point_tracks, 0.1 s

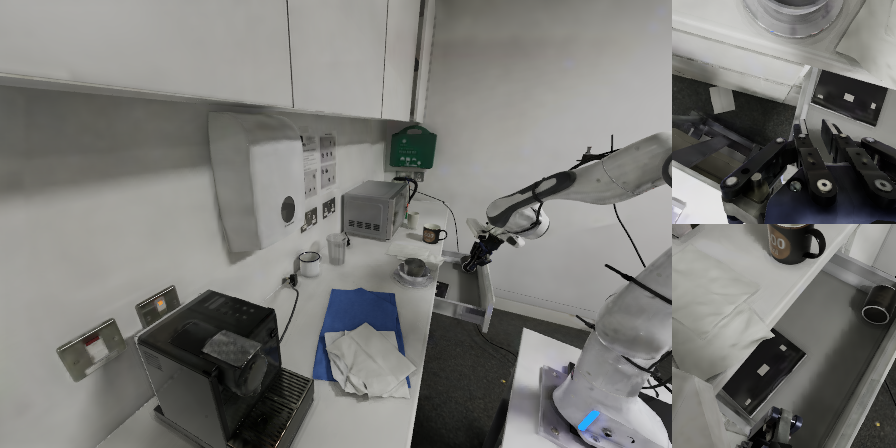R 549 171 1023, -35 80 48, 18 -45 88, 22. Camera 606, 0 -93 -36
0: (489.1, 243.4, 0.965)
1: (471.7, 269.0, 1.005)
2: (468.8, 262.9, 1.041)

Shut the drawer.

0: (500.4, 247.6, 0.966)
1: (479.8, 271.4, 1.008)
2: (477.1, 265.3, 1.044)
